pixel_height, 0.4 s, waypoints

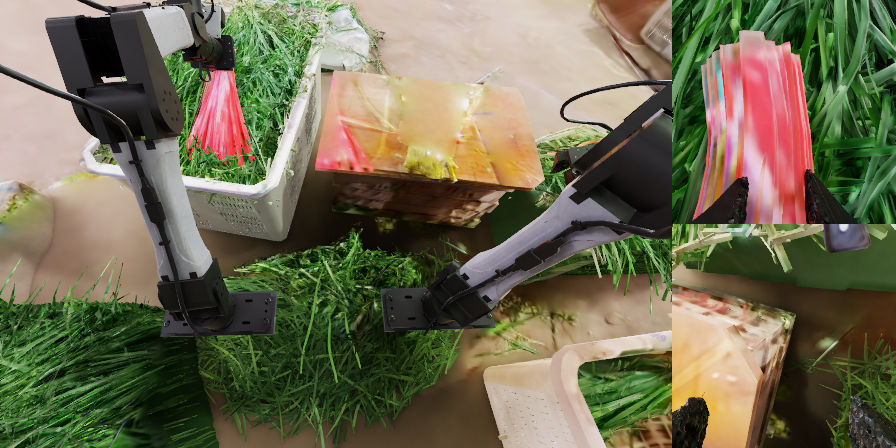R 495 494 338, 14 95 28, 8 27 -96, 70. L -285 448 690, -1 71 70, 100 -1 2, 25. Camera 840, 0 90 44, 100 0 0

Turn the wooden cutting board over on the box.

R482168362559506511501 L225062392500500500475
